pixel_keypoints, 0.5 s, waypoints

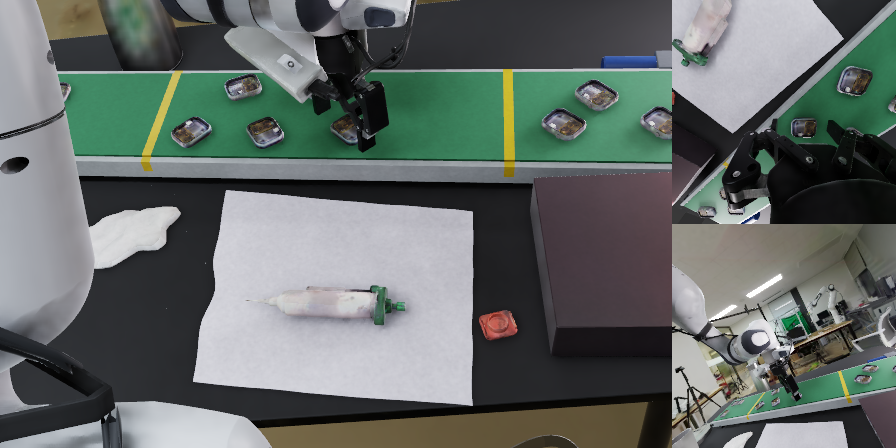R 11 -116 991, 11 65 75, -60 -56 57, 87. Camera 748, -11 -64 -76

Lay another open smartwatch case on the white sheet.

R504236509542387509486321510
